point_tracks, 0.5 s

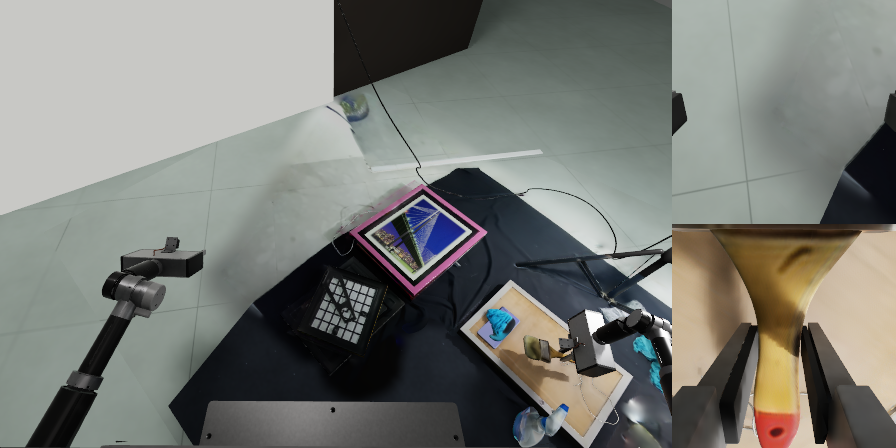R 688 397 967, -2 60 80, 25 -77 59, 17. L -413 78 885, -1 -13 99, 100 5 2, 82. Base. Camera 1107, 1 -62 -78
0: (589.5, 343.0, 0.872)
1: (564.7, 361.5, 0.956)
2: (562.6, 349.1, 0.978)
10: (164.2, 262.7, 0.765)
11: (205.3, 252.9, 0.886)
12: (168.1, 251.2, 0.884)
base: (0.000, 0.000, 0.000)

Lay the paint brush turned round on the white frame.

0: (577.8, 337.2, 0.906)
1: (556.1, 353.2, 0.995)
2: (552.6, 346.7, 1.007)
10: (164.2, 262.7, 0.765)
11: (205.2, 252.8, 0.886)
12: (168.0, 251.3, 0.883)
